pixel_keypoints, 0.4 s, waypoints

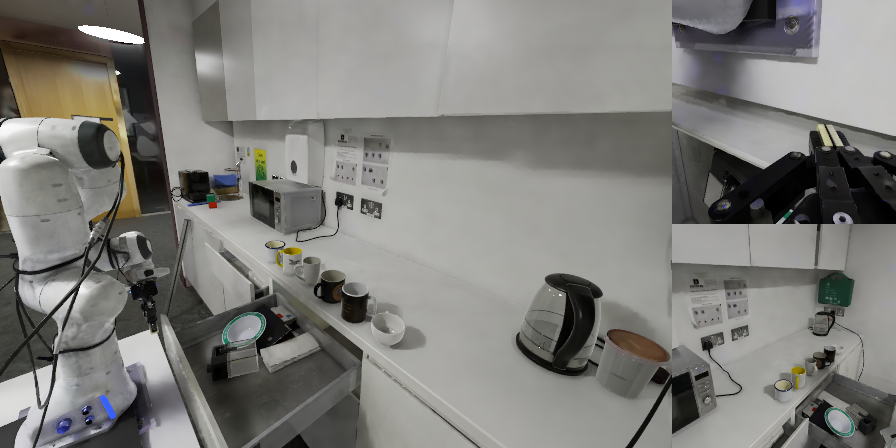R -611 357 915, 34 92 -17, -58 35 74, 1. Camera 571, 4 -95 -31

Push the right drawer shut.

R313609495322660493321660501
